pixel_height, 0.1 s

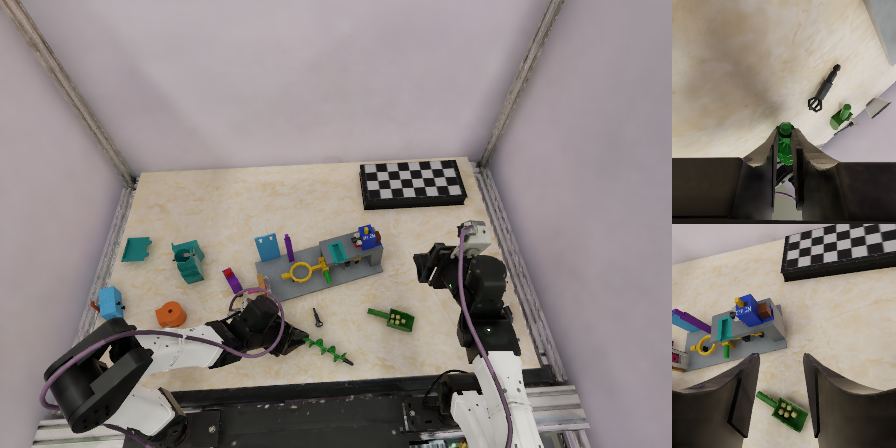R 202 755 427, -26 30 92, 94 30 16, 46. L -90 953 314, 46 80 39, 42 -59 69, 15. Camera 983, 0 83 56, 100 0 0

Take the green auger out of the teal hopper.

R428257228500500500501 L300338024500500502485
